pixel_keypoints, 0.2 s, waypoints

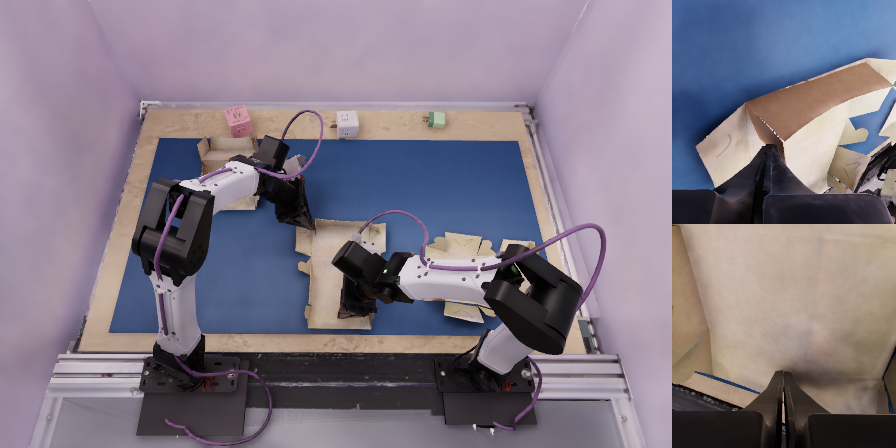R 14 194 967, -37 29 88, 92 21 32, 0. L -60 -2 1047, 56 32 77, 83 -26 -50, 0. Camera 959, 0 -48 -88

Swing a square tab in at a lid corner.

R530621502503630503511632503 L435473500473500496467504496
